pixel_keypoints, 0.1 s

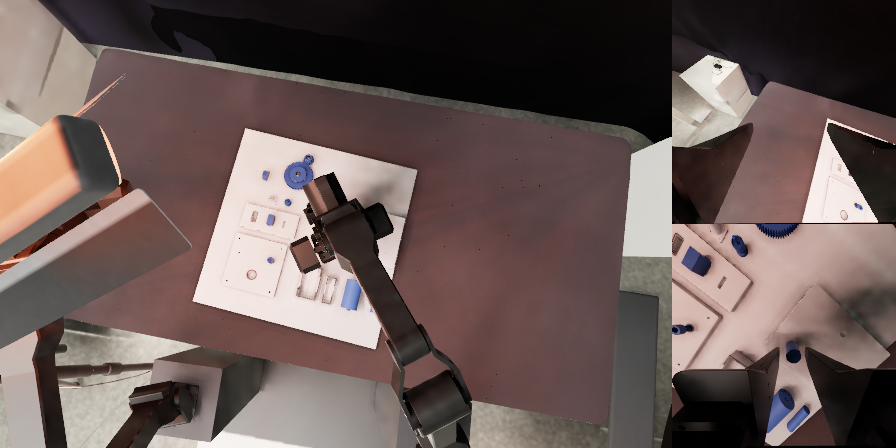R 7 31 918, -5 6 100, 90 -42 7, 29. L -374 -61 688, -12 -65 75, 98 -18 0, 85. Camera 965, -1 -18 -98

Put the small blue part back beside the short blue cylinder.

R504520475489532478514514478 L223519500285429500213449500
